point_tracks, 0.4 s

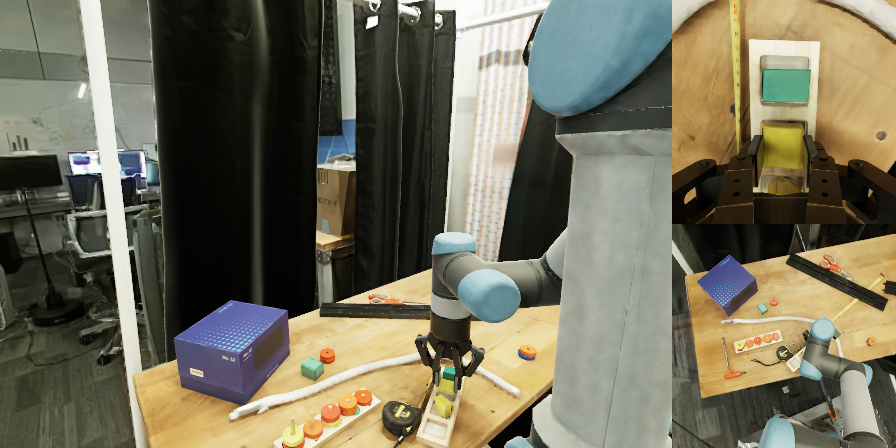R 226 315 729, 3 97 25, 90 8 -44, 28. Camera 536, -3 -97 -25
0: (449.9, 326.2, 0.699)
1: (435.2, 376.1, 0.739)
2: (459.5, 382.5, 0.719)

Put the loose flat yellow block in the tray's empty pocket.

0: (449.8, 331.6, 0.701)
1: (442.0, 383.1, 0.735)
2: (452.3, 385.8, 0.726)
